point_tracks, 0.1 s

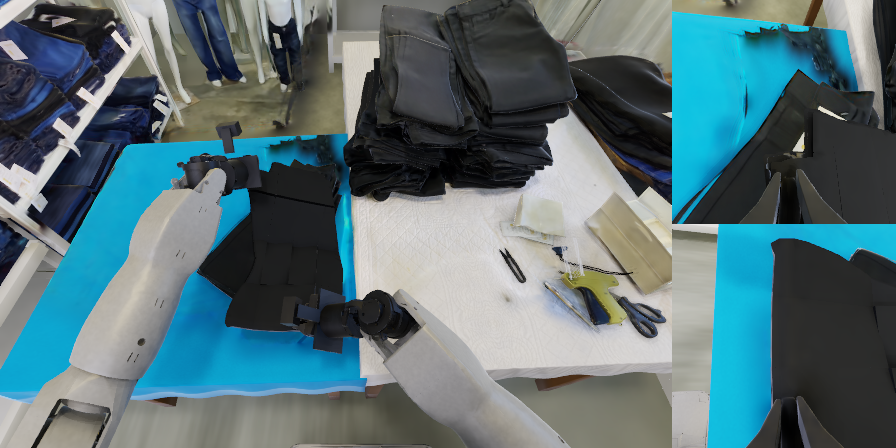R -72 195 645, -72 26 65, 7 -90 44, 9. L -193 -125 777, 18 -22 96, 98 -7 -20, 9. Base. Head 0 55. Camera 775, -2 -57 -82
0: (344.2, 319.6, 0.568)
1: (298.0, 331.9, 0.639)
2: (299.9, 316.4, 0.652)
10: (228.6, 174.8, 0.662)
11: (259.4, 170.1, 0.774)
12: (247.8, 171.4, 0.780)
base: (0.000, 0.000, 0.000)
head: (0.000, 0.954)

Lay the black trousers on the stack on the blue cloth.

0: (324.9, 298.4, 0.581)
1: (283.6, 305.4, 0.661)
2: (286.0, 295.6, 0.669)
10: (229.1, 159.8, 0.676)
11: (259.4, 157.5, 0.788)
12: (251.7, 158.1, 0.792)
head: (0.000, 0.955)
